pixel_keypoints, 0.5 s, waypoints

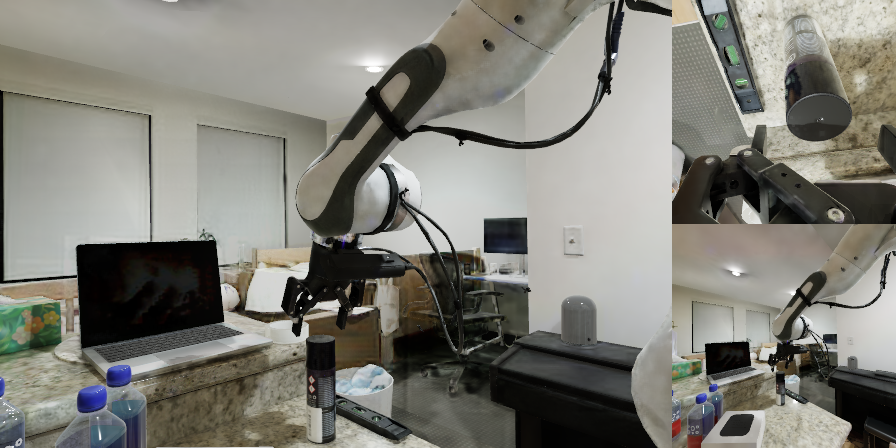R -30 189 714, -17 95 27, -85 -1 -52, 85. Camera 365, -1 -100 1

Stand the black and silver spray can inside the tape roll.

R495614500507696500458711504
